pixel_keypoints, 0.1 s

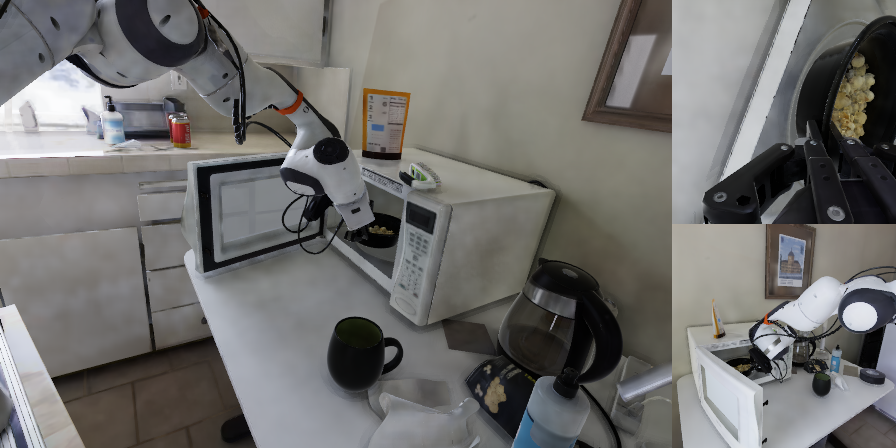R 80 27 996, 26 50 82, 45 -82 36, 11. Camera 526, 9 -92 -38

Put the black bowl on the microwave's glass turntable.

R527485549534522546538514541
